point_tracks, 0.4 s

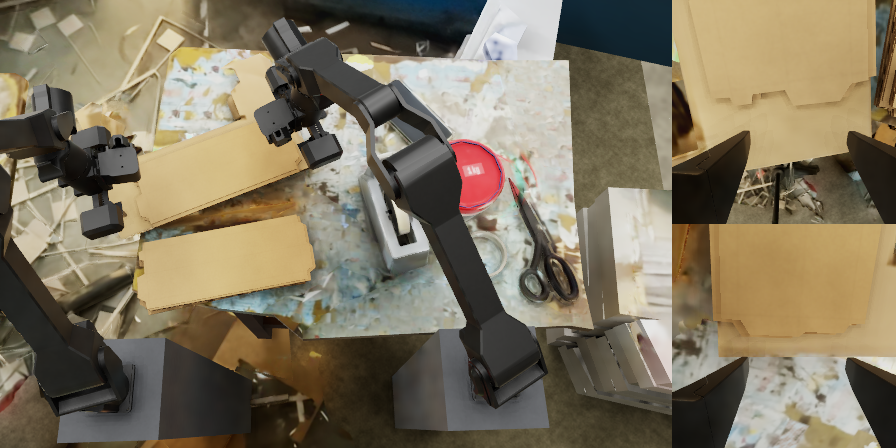R -66 -169 1022, -17 23 96, -43 -89 13, 66. L -380 -48 990, 14 29 95, 25 91 -32, 66. Camera 982, -1 -33 -94
0: (308.0, 101.0, 0.907)
1: (309.8, 150.9, 1.016)
2: (289.6, 109.4, 1.028)
10: (78.9, 170.2, 0.876)
11: (121.3, 218.7, 0.976)
12: (114.9, 174.6, 1.004)

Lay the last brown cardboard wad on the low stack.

0: (307.8, 96.3, 0.912)
1: (309.8, 146.5, 1.021)
2: (289.5, 105.5, 1.033)
10: (79.6, 166.9, 0.880)
11: (122.2, 215.6, 0.980)
12: (115.1, 171.5, 1.007)
